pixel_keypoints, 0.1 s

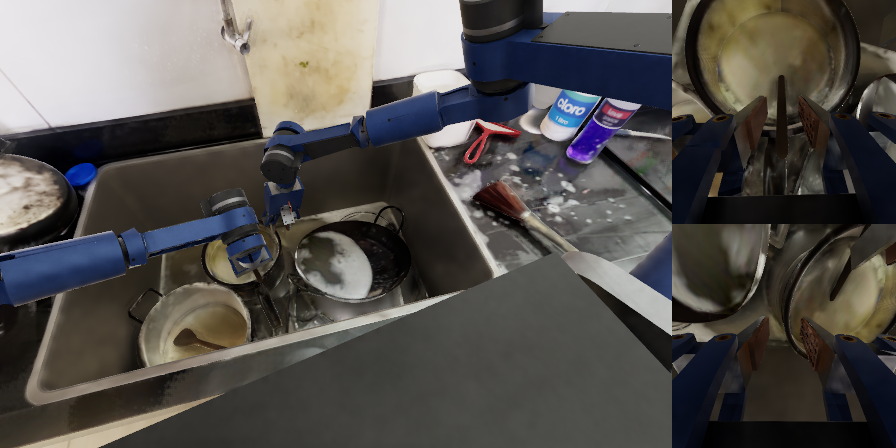R -153 8 876, -20 53 83, -90 24 -37, 32. L -216 108 838, -21 22 95, 86 -42 28, 33. Base. Head -21 55. Camera 542, -1 -58 -81

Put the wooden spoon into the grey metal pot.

R447467502455501504433509500 L416554503428554504407569501
